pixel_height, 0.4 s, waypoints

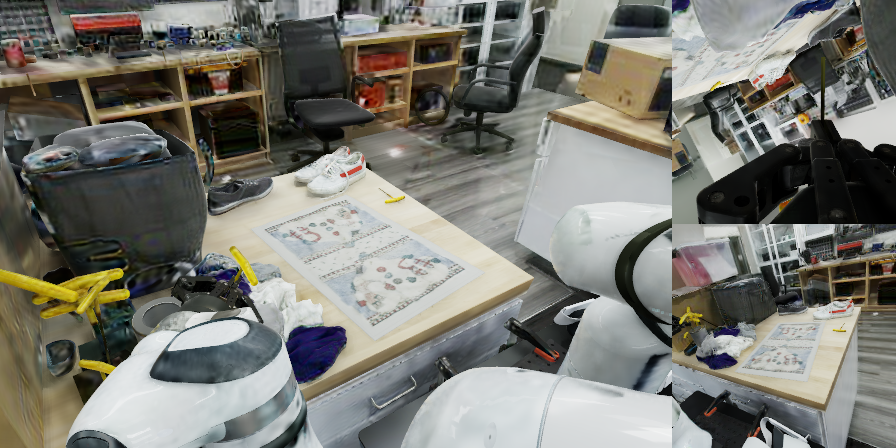R -156 428 503, 4 30 95, -86 -47 19, 4. Camera 657, 0 53 85, 100 0 0

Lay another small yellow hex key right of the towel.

R311236230489540547496
